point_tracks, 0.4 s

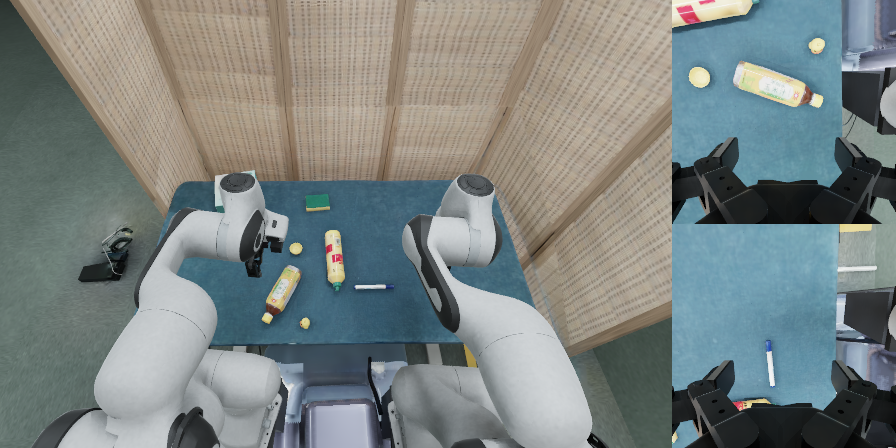R 265 96 949, -1 53 85, -5 85 -53, 85. L -209 101 974, -3 57 82, -8 82 -57, 85. Camera 1163, 1 -55 -84
0: (445.6, 237.6, 0.848)
1: (431.5, 242.6, 0.977)
2: (435.4, 277.4, 0.922)
10: (254.3, 237.0, 0.875)
11: (257.3, 277.1, 0.944)
12: (264.9, 244.1, 1.004)

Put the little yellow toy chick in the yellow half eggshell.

10: (275.6, 261.1, 0.899)
11: (276.1, 297.7, 0.970)
12: (281.9, 263.9, 1.028)
